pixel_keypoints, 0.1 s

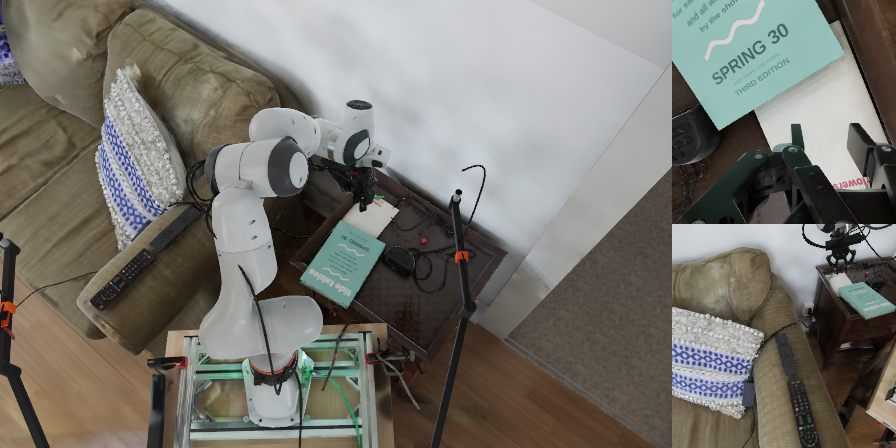R 71 -60 1716, 2 74 68, -44 -60 67, 38. Camera 1596, -1 -45 -89

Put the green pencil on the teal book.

R535416502536466514530440512
